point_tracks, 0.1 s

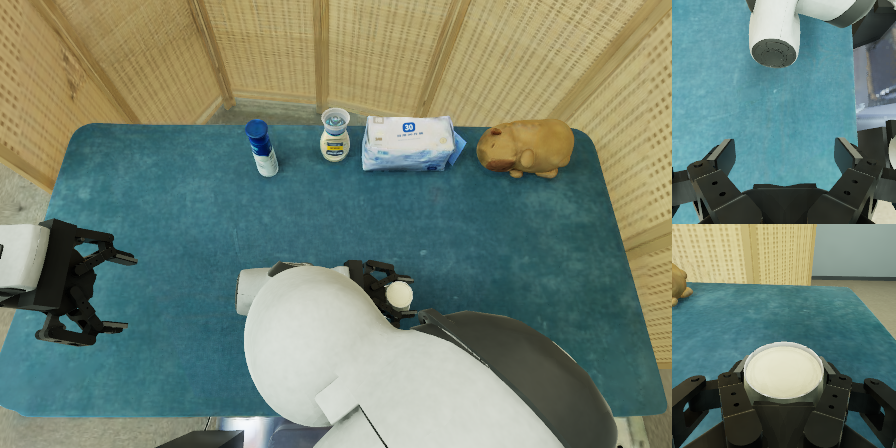R 142 145 755, 93 9 34, 4 93 -36, 54. L -302 99 544, 40 31 86, 4 93 -36, 85. Camera 846, 2 -36 -93
0: (352.0, 295.2, 0.714)
1: (405.5, 278.6, 0.768)
2: (409.6, 315.9, 0.741)
10: (34.0, 276.8, 0.441)
11: (119.1, 330.9, 0.525)
12: (130.6, 257.7, 0.563)

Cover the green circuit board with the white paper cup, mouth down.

0: (351.8, 295.7, 0.718)
1: (405.0, 279.0, 0.773)
2: (409.0, 316.2, 0.746)
10: (34.0, 276.7, 0.441)
11: (119.1, 330.7, 0.525)
12: (130.6, 257.8, 0.563)
